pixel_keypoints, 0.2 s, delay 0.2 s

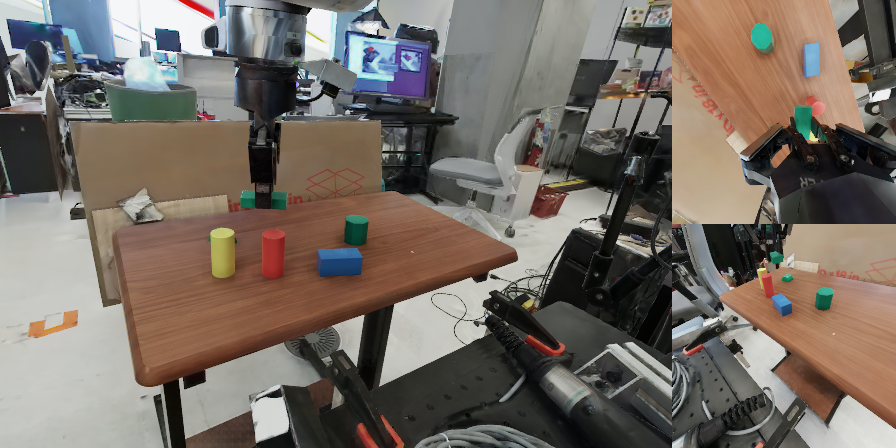R -97 -40 497, -9 90 43, 9 44 -89, 28. Camera 274, 9 -91 -40

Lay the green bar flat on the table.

R460368714457474661457482716
